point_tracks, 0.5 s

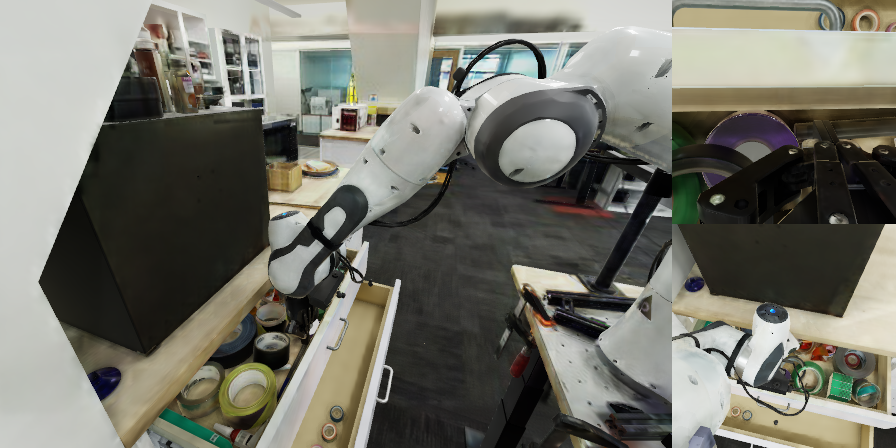R -80 303 719, 9 94 32, -34 34 -88, 0. Camera 469, 3 -89 -45
0: (299.3, 300.6, 0.680)
1: (307.1, 336.8, 0.728)
2: (303.8, 342.2, 0.710)

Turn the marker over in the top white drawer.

0: (299.6, 302.0, 0.680)
1: (306.8, 338.3, 0.727)
2: (303.5, 343.7, 0.710)
